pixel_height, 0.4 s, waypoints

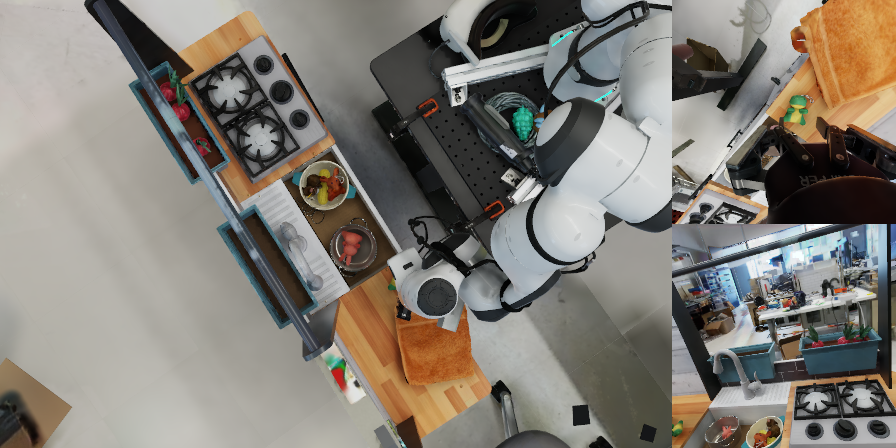R 172 1398 -115, -4 100 -3, -30 -4 -95, 61. Camera 1473, 1 100 2, 100 -1 0

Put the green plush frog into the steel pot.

R402285020500500500499
